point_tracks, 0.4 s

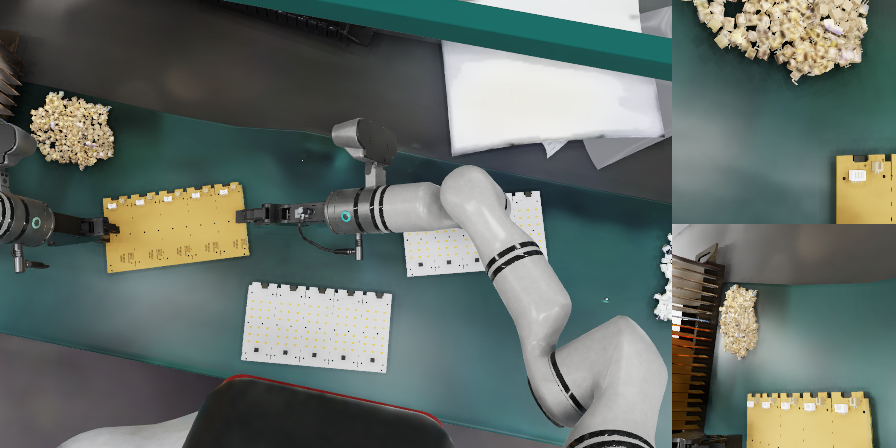R -112 -9 823, -84 4 54, 55 6 84, 35. L -330 18 835, 22 13 97, 96 -17 -20, 0. Camera 849, 0 -17 -99
0: (326.8, 213.0, 0.758)
1: (242.1, 216.2, 0.800)
2: (268.0, 218.9, 0.846)
10: (42.8, 225.5, 0.719)
11: (108.6, 235.2, 0.833)
12: (96.0, 237.6, 0.837)

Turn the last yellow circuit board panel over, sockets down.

0: (322.8, 213.3, 0.758)
1: (238.1, 215.7, 0.800)
2: (264.4, 218.7, 0.846)
10: (46.1, 222.3, 0.727)
11: (111.0, 232.5, 0.841)
12: (98.5, 234.8, 0.845)
